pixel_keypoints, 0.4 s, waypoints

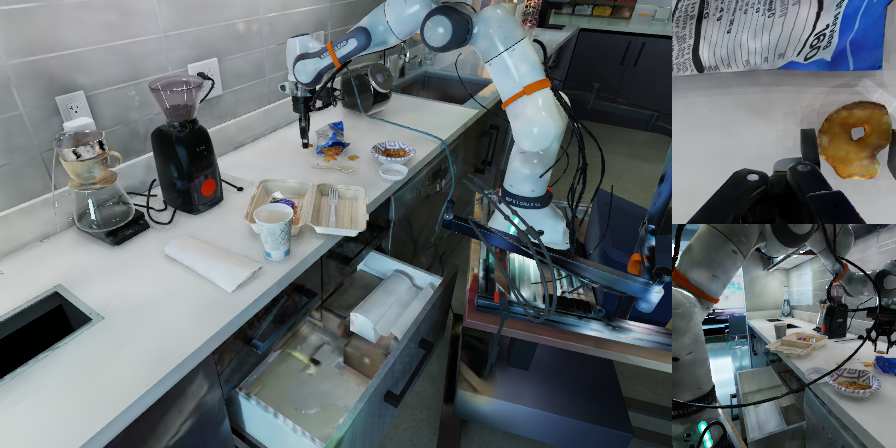R -105 -282 1475, 2 85 53, 2 53 -85, 37. Camera 630, 0 -83 -56

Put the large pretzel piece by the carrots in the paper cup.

R468330501470376498470384504
